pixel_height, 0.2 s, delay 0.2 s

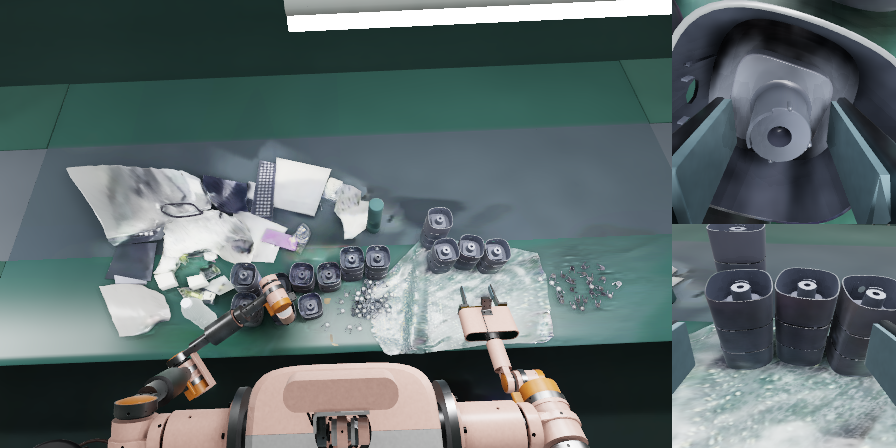R 400 1216 385, -3 34 94, 100 -2 4, 78. L -211 1364 367, 0 100 -1, 53 0 -85, 41. Camera 1401, -2 89 45, 100 2 0

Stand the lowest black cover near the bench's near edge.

R477290188 L282310049500500500501
